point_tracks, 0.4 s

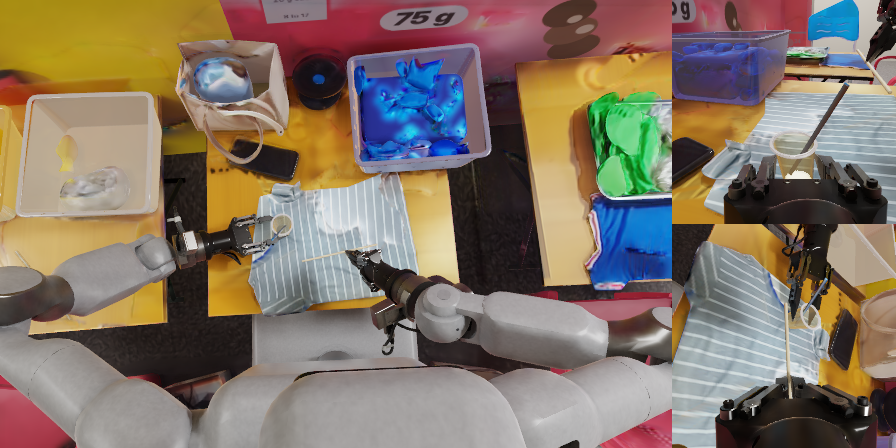R 26 62 1085, -53 -31 79, -23 -85 -48, 3. L -129 8 1179, 89 -22 40, 30 94 -17, 42. Camera 1231, 0 -18 -98
0: (381.0, 274.3, 0.990)
1: (349.0, 257.0, 1.091)
2: (346.8, 248.3, 1.080)
10: (231.9, 239.2, 1.131)
11: (285.2, 240.0, 1.173)
12: (277.7, 215.2, 1.184)

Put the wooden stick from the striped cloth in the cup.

0: (368.9, 261.0, 0.975)
1: (335.9, 237.6, 1.067)
2: (330.6, 233.6, 1.053)
10: (231.8, 239.2, 1.132)
11: (285.1, 239.6, 1.174)
12: (277.8, 215.7, 1.184)
